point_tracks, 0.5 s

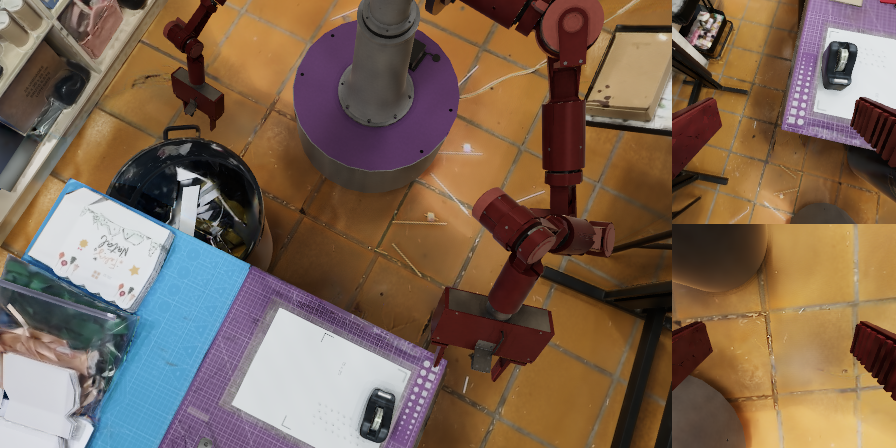R -435 -339 1616, -18 45 87, -83 -54 11, 92. L 220 239 853, -13 71 69, -97 -22 5, 92. Base. Camera 1062, 0 -22 -98
0: (198.1, 93.0, 1.511)
1: (214.3, 127.5, 1.610)
2: (186.3, 109.4, 1.622)
10: (490.2, 324.5, 0.770)
11: (433.7, 357.4, 0.855)
12: (499.0, 372.9, 0.850)
base: (0.000, 0.000, 0.000)

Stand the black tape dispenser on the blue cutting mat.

0: (198.2, 92.9, 1.511)
1: (214.4, 127.5, 1.610)
2: (186.3, 109.3, 1.622)
10: (490.1, 324.6, 0.770)
11: (433.6, 357.5, 0.855)
12: (498.9, 373.0, 0.850)
base: (0.020, 0.001, -0.049)
